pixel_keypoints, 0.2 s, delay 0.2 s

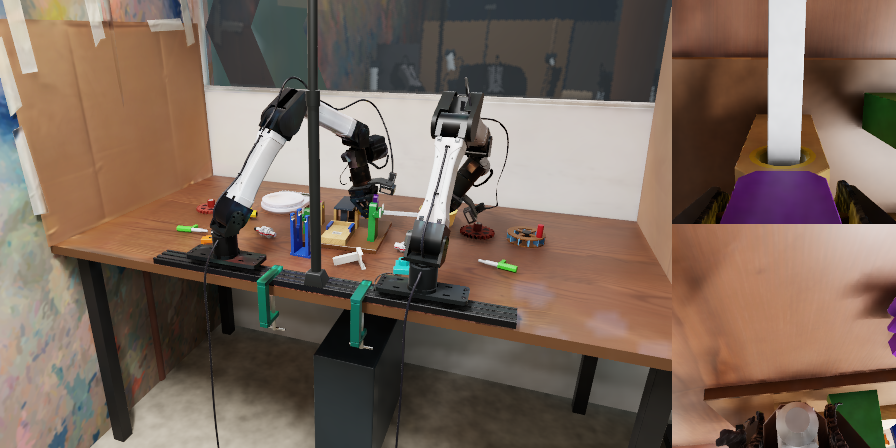R 284 -26 1432, -54 73 42, -32 29 -90, 21. L 98 -35 1494, 22 93 29, -29 35 -89, 46. Camera 575, 0 -93 -36

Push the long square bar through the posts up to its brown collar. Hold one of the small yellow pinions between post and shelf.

R627441503602488496601491509 L524425500532484514533481487
